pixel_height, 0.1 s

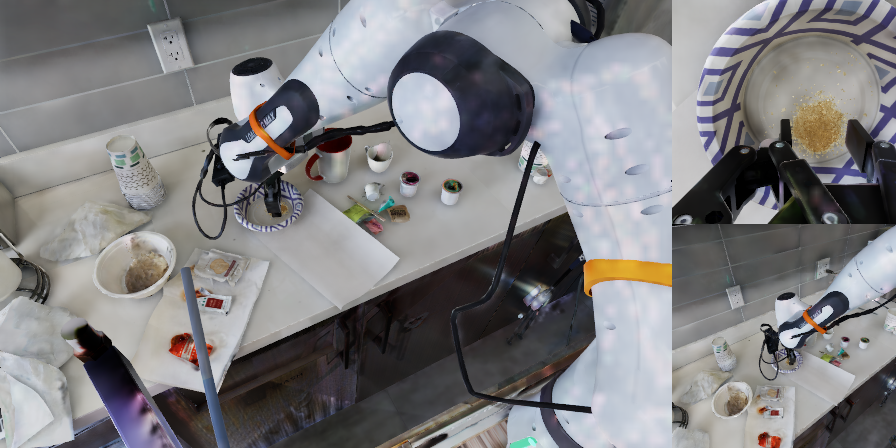R -137 724 645, 1 100 0, -7 0 100, 46. Camera 747, 0 78 63, 100 0 0

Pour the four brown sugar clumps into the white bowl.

R276204024500498502501
